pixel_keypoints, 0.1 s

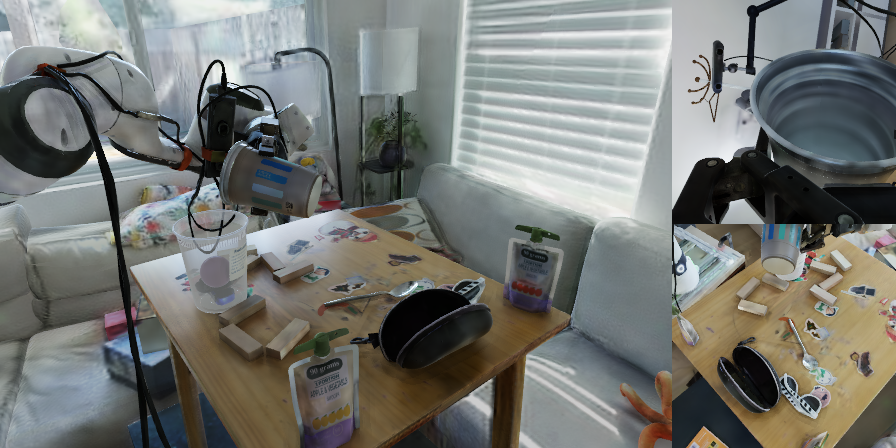R -104 -58 635, 11 44 -89, -17 89 42, 83. Camera 398, -3 -92 -38

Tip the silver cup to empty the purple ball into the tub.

R447406493459417498428504512
